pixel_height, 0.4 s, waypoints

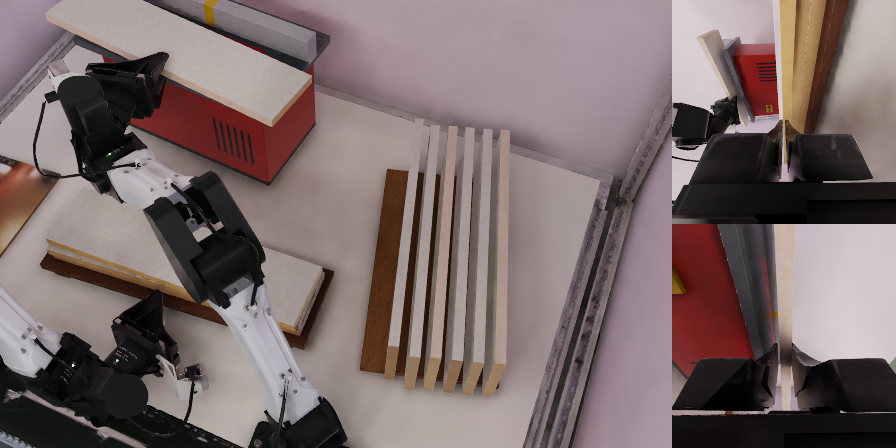R -281 806 878, 14 2 99, 5 -100 2, 15. L -272 997 561, 52 12 85, -4 99 -12, 0. Camera 1073, 0 82 58, 100 0 0

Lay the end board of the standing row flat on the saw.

R151068260506497499485 L159303076500500500500
